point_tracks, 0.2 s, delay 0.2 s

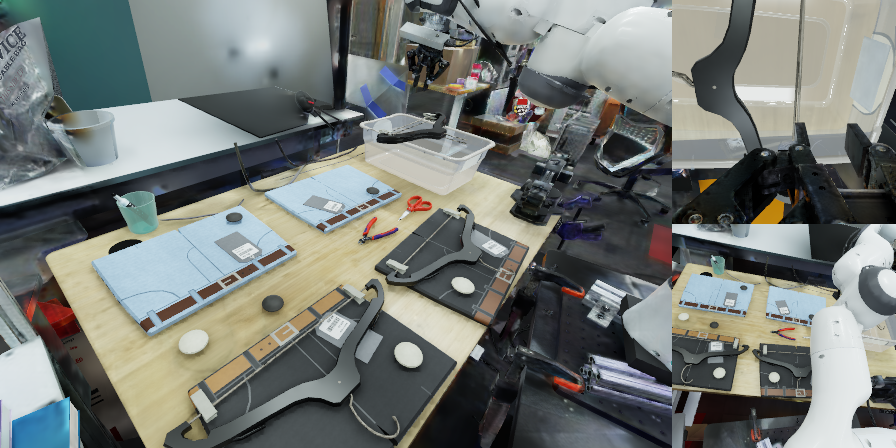R 271 -444 1038, -7 68 73, -74 -53 42, 33. Camera 481, 7 -83 -56
0: (431.4, 44.5, 0.950)
1: (427.9, 88.1, 1.027)
2: (413.9, 82.3, 1.049)

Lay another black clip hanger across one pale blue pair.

0: (425.1, 54.6, 0.963)
1: (422.1, 97.4, 1.036)
2: (408.1, 91.9, 1.058)
